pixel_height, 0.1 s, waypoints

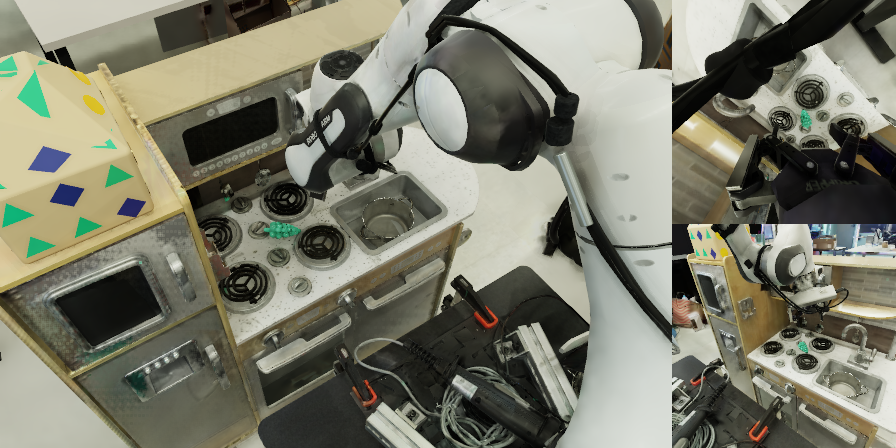R -22 789 755, -8 97 24, -26 21 -94, 83. Camera 1006, 0 78 63, 100 0 0

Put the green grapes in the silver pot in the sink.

R297215125510485506500
